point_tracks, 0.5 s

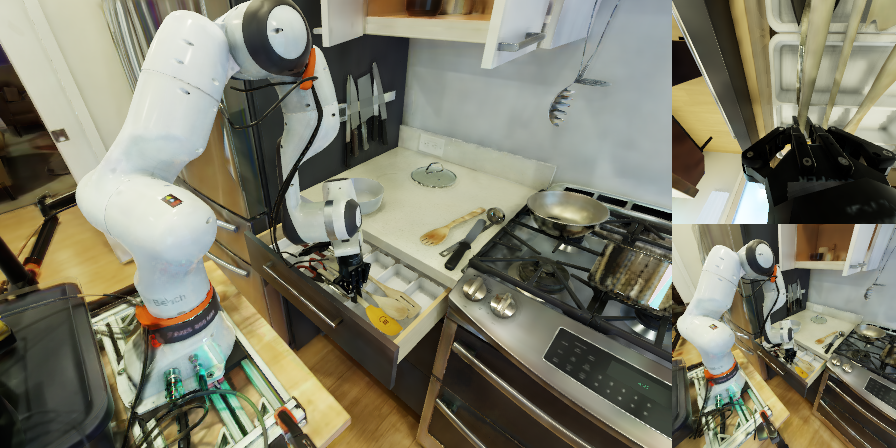R 58 209 944, 16 93 34, 72 -34 61, 17. Camera 627, -3 -82 -58
0: (350.1, 259.6, 0.904)
1: (351.7, 300.0, 0.933)
2: (360.5, 293.9, 0.955)

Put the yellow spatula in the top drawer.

0: (349.9, 259.7, 0.902)
1: (349.6, 301.5, 0.926)
2: (362.2, 292.8, 0.958)
